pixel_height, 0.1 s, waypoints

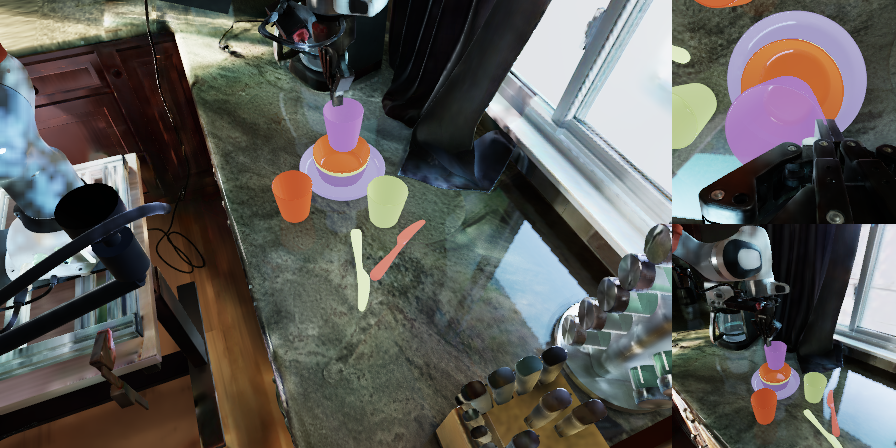R 2 500 687, 4 99 -12, -33 12 94, 3. Camera 670, 0 79 61, 100 0 0

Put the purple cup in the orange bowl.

R335099170501500500497
